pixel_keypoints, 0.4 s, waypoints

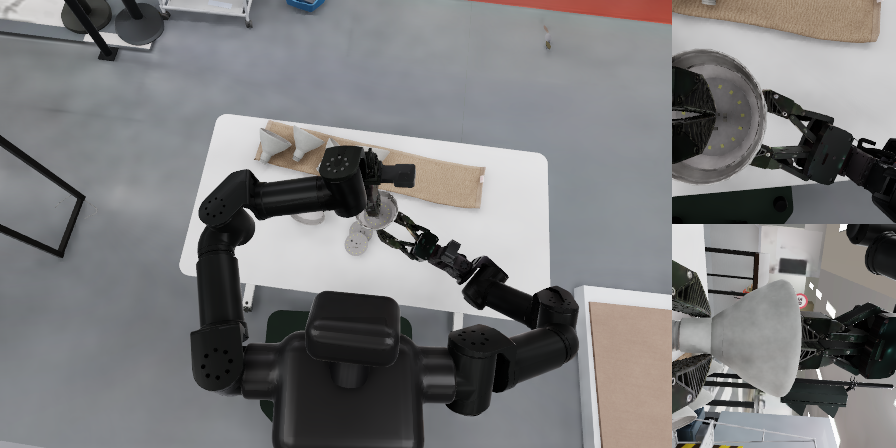R 127 -8 1207, -86 -52 2, 51 -83 21, 35. L 109 -36 1154, 27 41 87, -15 91 -38, 0. Camera 1354, 1 -31 -95

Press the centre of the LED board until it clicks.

R581528500543501502546492496 L532454513541490512541481512
